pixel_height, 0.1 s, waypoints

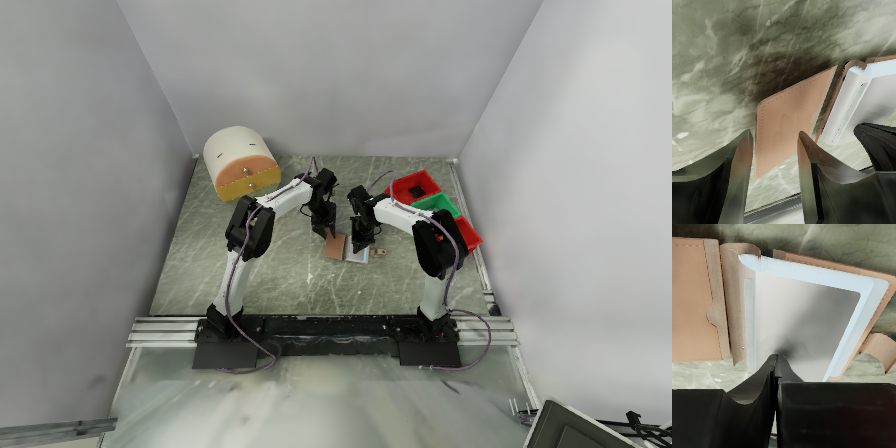R 98 923 463, -19 98 6, 98 19 -3, 0. L 5 913 516, 34 94 -3, 94 -34 -2, 28. Camera 956, 3 85 52, 100 -3 0

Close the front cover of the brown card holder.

R355249024502500498500 L337231071500502482498
